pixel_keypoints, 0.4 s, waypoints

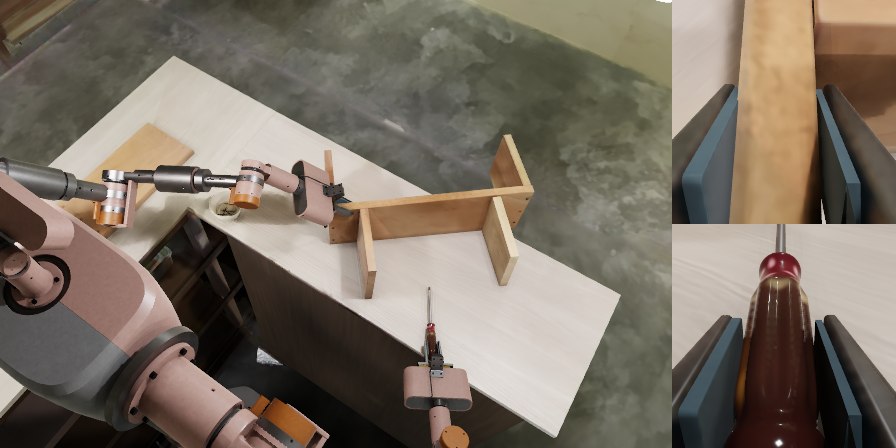R 232 298 1361, 5 -62 79, 100 4 -3, 22. L 27 -39 1390, 71 28 65, 10 87 -49, 21. Camera 1362, 0 -49 -87

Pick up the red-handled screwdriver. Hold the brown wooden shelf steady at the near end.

R596748509588686508596686508 L475453500512482504510471496
